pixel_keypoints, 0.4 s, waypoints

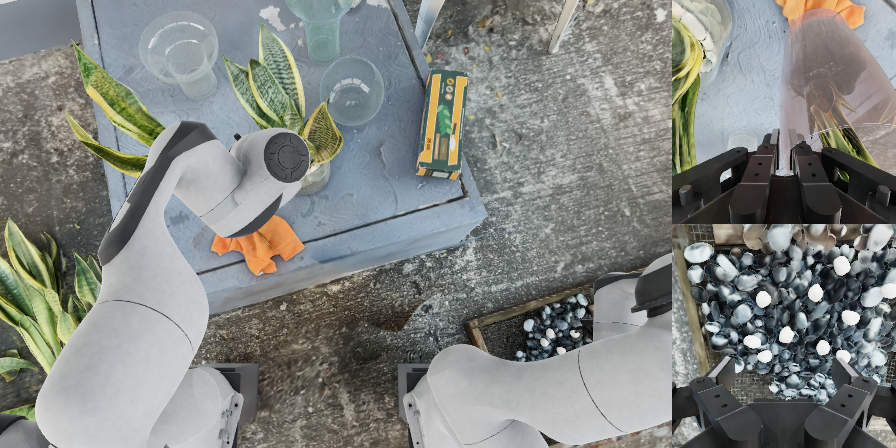R 643 319 1173, -8 29 95, 28 93 -26, 85. L -203 -124 912, -42 -10 90, -69 68 -24, 8. Camera 1406, -2 -26 -96

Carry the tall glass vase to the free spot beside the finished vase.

R779682500740655500757716500 L476449415461427431472423427
